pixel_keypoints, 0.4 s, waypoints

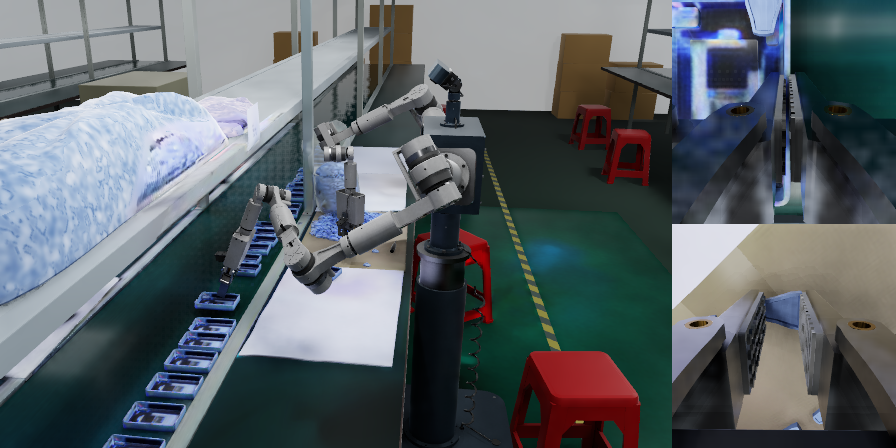R 48 85 2056, 1 94 35, -67 -25 70, 17. L -324 192 1783, -37 85 36, 14 -34 93, 1. Camera 831, 0 -94 -34

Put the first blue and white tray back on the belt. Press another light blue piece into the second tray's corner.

R514487500517540502512537498 L400549499388599497386602501
